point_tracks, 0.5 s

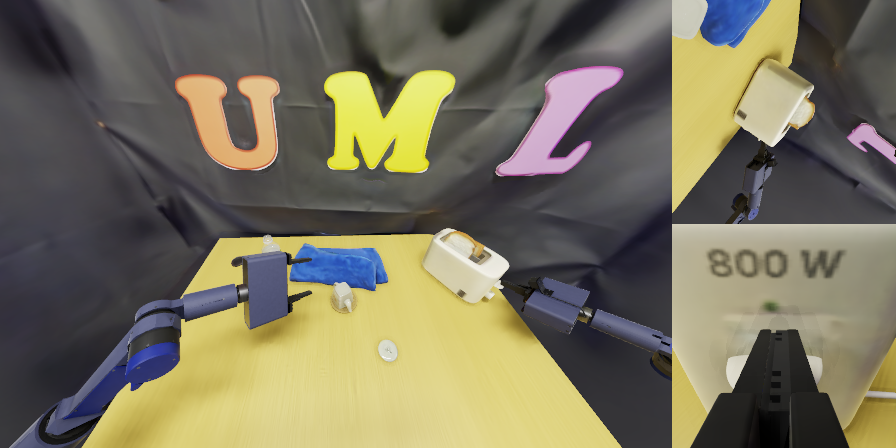R 540 189 596, -51 -23 83, 84 -35 42, 0. L -77 137 491, 77 -5 64, 0 -100 -7, 82. Base. Camera 650, 0 -78 -63
0: (563.7, 306.2, 0.496)
1: (504.9, 285.3, 0.591)
2: (507.7, 282.3, 0.600)
10: (259.3, 288.8, 0.414)
11: (306.3, 257.3, 0.487)
12: (306.8, 295.4, 0.494)
base: (0.000, 0.000, 0.000)

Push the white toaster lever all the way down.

0: (557.1, 310.5, 0.512)
1: (500.7, 289.7, 0.607)
2: (503.6, 286.6, 0.615)
10: (259.2, 288.8, 0.414)
11: (306.3, 257.2, 0.487)
12: (306.8, 295.5, 0.494)
